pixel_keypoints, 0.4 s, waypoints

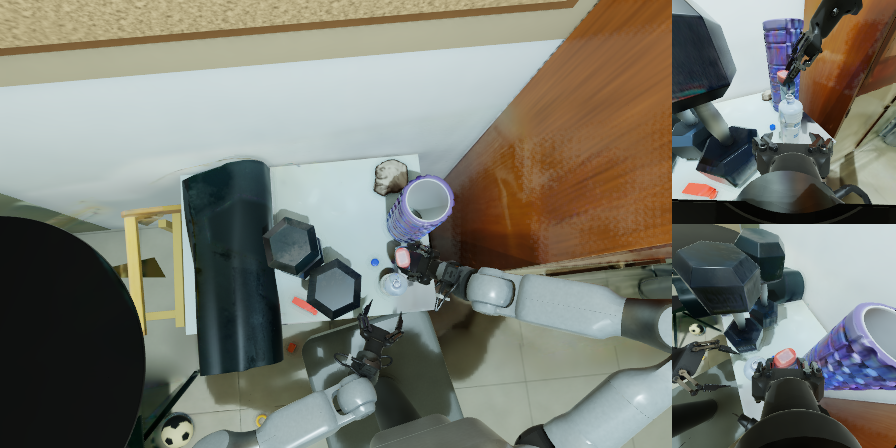R 184 92 1222, -49 -16 86, 34 -94 2, 54. L 144 239 1285, 32 -67 67, 92 38 -6, 89. Camera 1421, 0 -17 -99

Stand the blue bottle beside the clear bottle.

R621594521587583518593568520 L539676500568636500531612500
